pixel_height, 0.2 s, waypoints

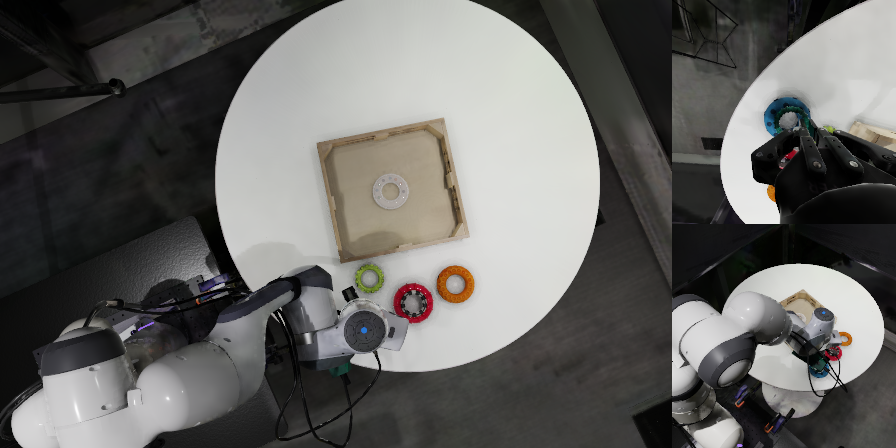R 54 1333 -112, 0 100 1, -45 -1 90, 12. Camera 1387, 0 100 7, 100 0 0

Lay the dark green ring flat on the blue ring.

R363314046499500499488
